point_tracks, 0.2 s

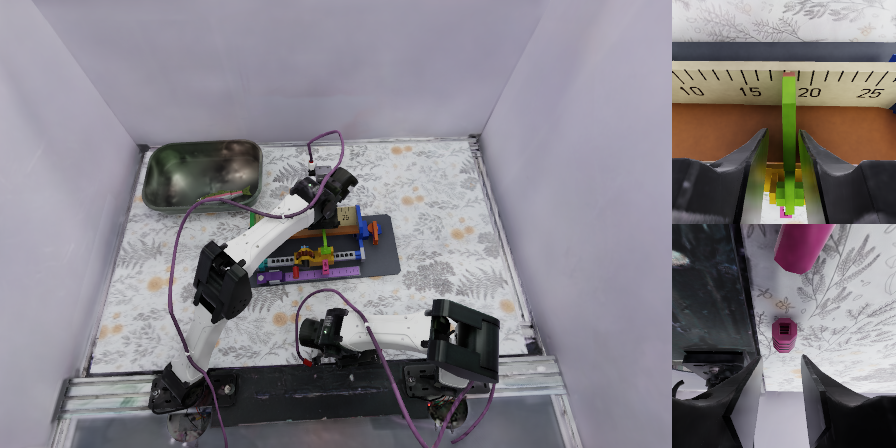R 97 308 892, 26 44 86, -11 -87 48, 34. L -39 -2 983, -8 1 100, 99 -7 8, 25. Camera 966, 1 -48 -88
0: (366.6, 341.1, 0.789)
1: (377.3, 360.6, 0.879)
2: (373.8, 337.9, 0.905)
10: (323.4, 222.8, 0.863)
11: (329.8, 222.7, 0.985)
12: (313.2, 223.9, 0.981)

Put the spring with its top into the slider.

0: (365.6, 341.5, 0.805)
1: (374.8, 360.6, 0.897)
2: (371.5, 338.1, 0.922)
10: (323.9, 221.6, 0.838)
11: (330.1, 220.6, 0.959)
12: (312.8, 222.0, 0.956)
